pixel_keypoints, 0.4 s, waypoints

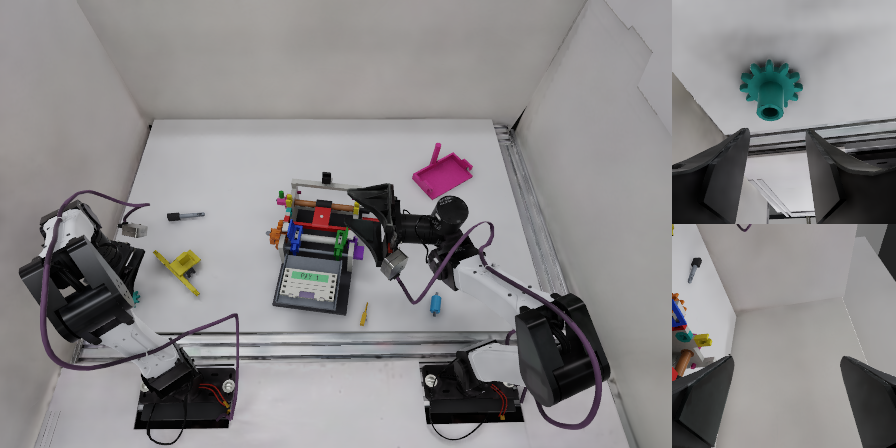R 31 -26 803, -100 -6 -1, 5 -60 -80, 86. L -504 157 945, 0 54 84, 98 15 -10, 47. Camera 946, 0 -53 -85

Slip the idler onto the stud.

R576486500514505502518453496 L266575539306610535277602536
